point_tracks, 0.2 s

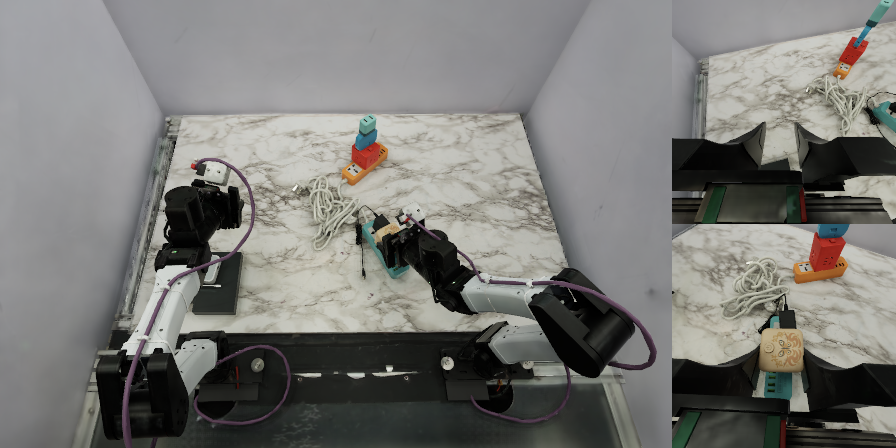R 136 35 986, -47 -53 70, 86 -44 25, 58. L -243 -56 924, 21 -63 75, 97 20 -11, 45. Camera 960, 0 -49 -87
0: (421.4, 267.8, 0.901)
1: (377.8, 245.5, 0.976)
2: (403.9, 231.3, 0.996)
10: (207.7, 233.2, 0.834)
11: (244.4, 202.4, 0.921)
12: (217.8, 197.1, 0.928)

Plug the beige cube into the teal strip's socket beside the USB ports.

0: (420.5, 268.6, 0.909)
1: (384.7, 245.2, 0.994)
2: (396.5, 238.7, 1.003)
10: (207.6, 233.1, 0.834)
11: (244.4, 202.4, 0.921)
12: (217.9, 197.0, 0.928)
